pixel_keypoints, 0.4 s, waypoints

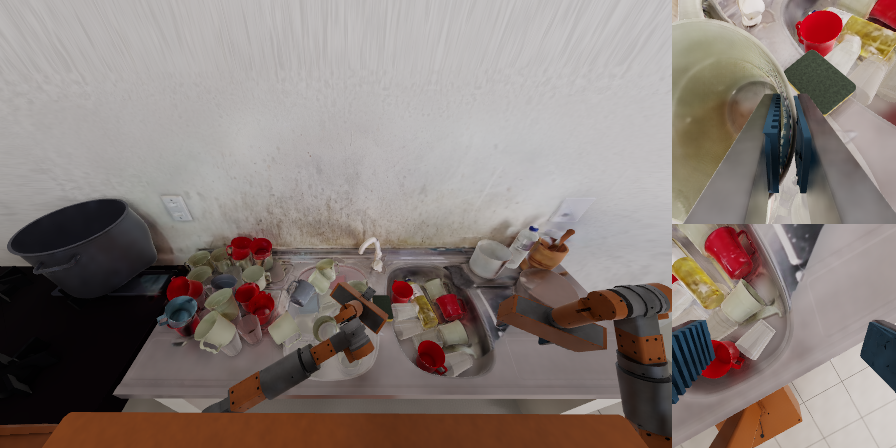R 495 285 613, 18 53 83, 86 31 -39, 87. L 99 255 753, 28 22 94, 77 52 -35, 6. Base. Camera 925, -1 -77 -63

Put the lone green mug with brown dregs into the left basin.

R709647500659643503710675497 L522641564530635557527631552 B500500500
